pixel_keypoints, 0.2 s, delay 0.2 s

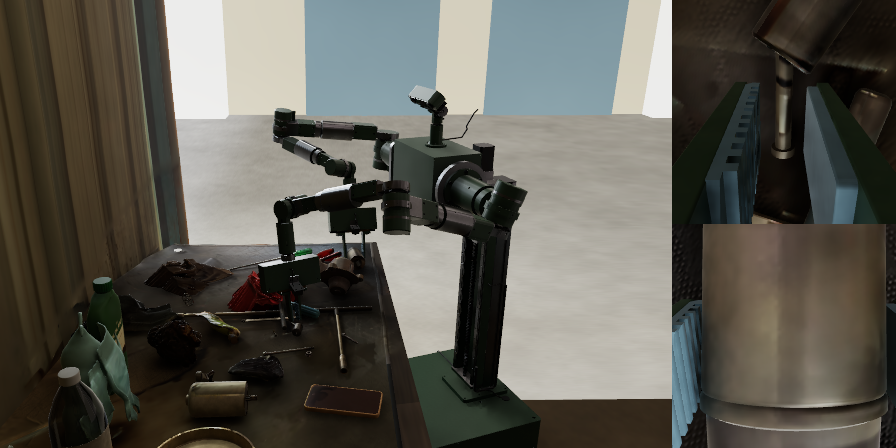R 61 100 2008, 7 99 -8, -98 5 -17, 52. L -109 241 1623, 10 98 16, -89 16 -43, 15. Camera 818, 0 -94 -34

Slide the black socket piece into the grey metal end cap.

R516491500526545499511547501 L454579504453646504465642504
